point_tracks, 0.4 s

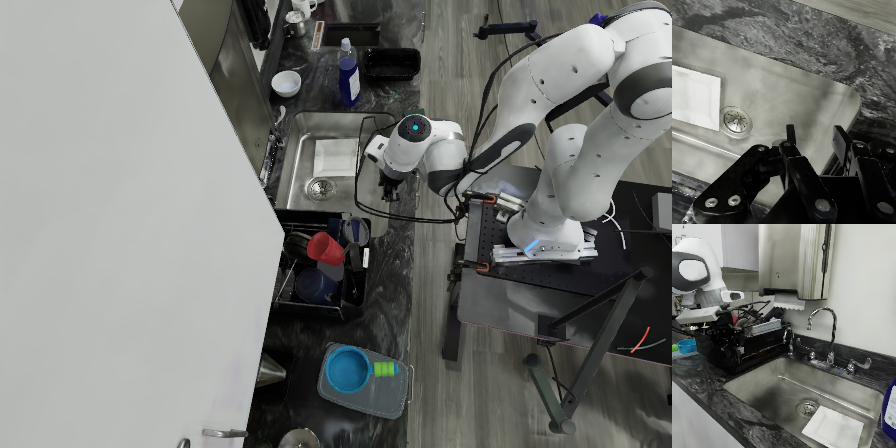R 143 -100 1199, -9 31 95, 16 94 -29, 40. Camera 1324, -10 -46 -88
0: (392.8, 173.0, 1.086)
1: (381.8, 181.2, 1.208)
2: (385.8, 199.7, 1.190)

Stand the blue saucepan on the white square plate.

0: (400.2, 181.4, 1.044)
1: (387.3, 192.5, 1.164)
2: (393.2, 210.9, 1.143)
